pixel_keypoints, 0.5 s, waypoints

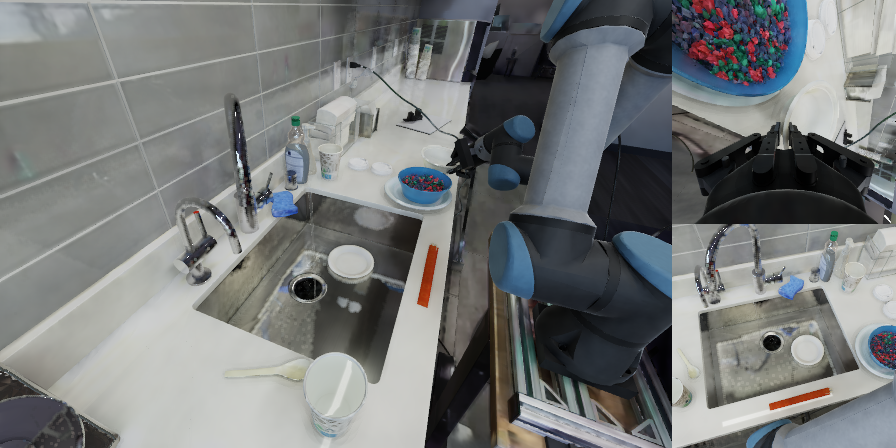R 413 -200 1060, -28 19 94, -24 -96 12, 13. Camera 698, 4 -80 -60

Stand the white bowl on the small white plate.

R646364453622395458619383458
